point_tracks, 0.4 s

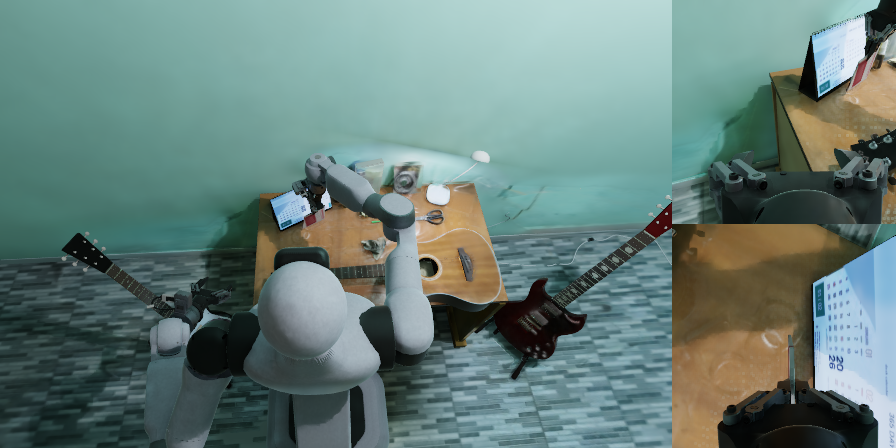R -93 -43 1506, -13 48 87, -47 -80 38, 5. L -395 193 1259, 18 -37 91, 98 18 -12, 90. Camera 1383, -1 -51 -86
0: (315.5, 197.3, 1.402)
1: (314.5, 215.8, 1.501)
2: (311.8, 210.9, 1.511)
10: (202.2, 300.2, 1.150)
11: (235.4, 283.8, 1.253)
12: (205.1, 277.5, 1.266)

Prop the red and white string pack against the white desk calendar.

0: (314.2, 198.7, 1.414)
1: (313.3, 216.3, 1.514)
2: (311.1, 212.5, 1.522)
